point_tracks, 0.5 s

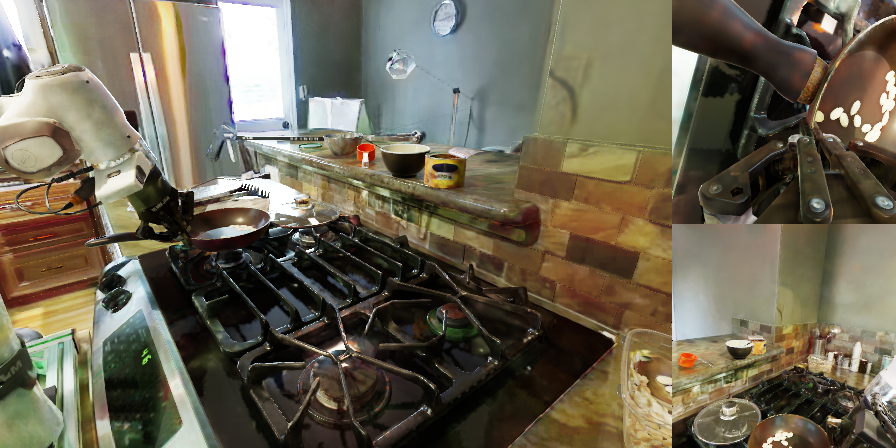R -297 32 727, 26 71 66, 49 -68 54, 4. Camera 384, -2 -93 -36
0: (151.3, 194.1, 0.648)
1: (182.8, 244.2, 0.720)
2: (191.2, 235.8, 0.733)

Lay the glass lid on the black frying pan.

0: (152.5, 195.1, 0.649)
1: (178.7, 249.9, 0.714)
2: (196.4, 232.2, 0.742)
